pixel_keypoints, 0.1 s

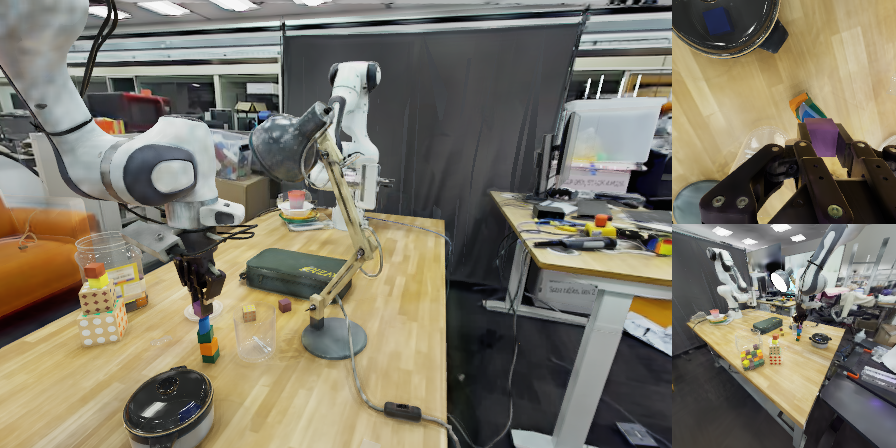R -260 158 644, -4 95 30, -80 -21 57, 26. Camera 480, 2 -95 -30

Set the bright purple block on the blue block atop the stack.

R362538500371627512365622489
